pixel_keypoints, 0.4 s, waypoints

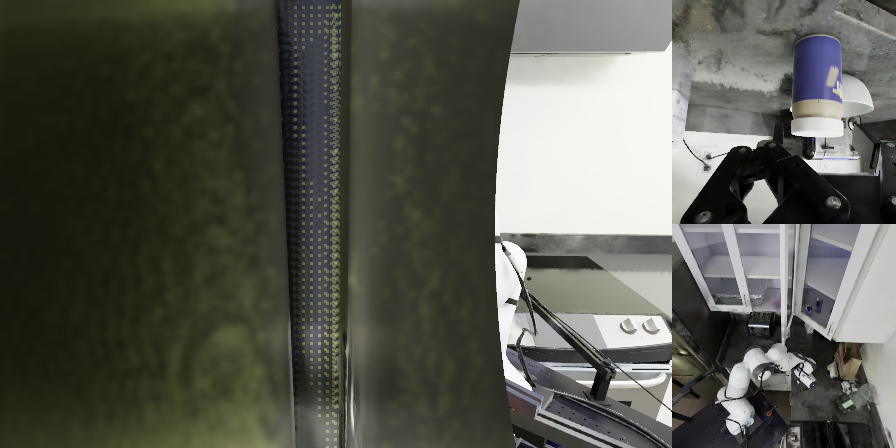R -45 206 1349, -80 59 -12, 38 34 -86, 66. Camera 785, 0 -94 -34

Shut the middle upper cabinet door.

R519506470489534450496543472
